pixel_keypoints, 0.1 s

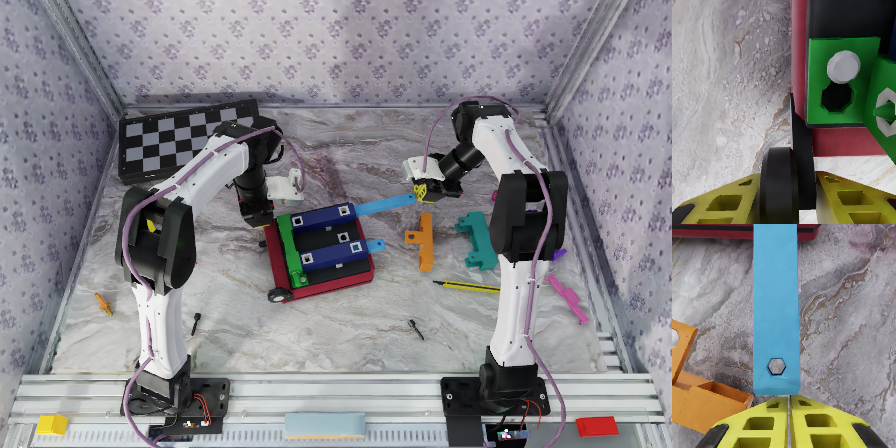R 186 -63 1043, -53 51 67, -26 -86 44, 0. L -166 -19 1017, -1 51 86, 26 84 -49, 22. Camera 953, 0 -50 -86

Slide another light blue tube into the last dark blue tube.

R620411502584467499581456499 L416440500425495504424480496
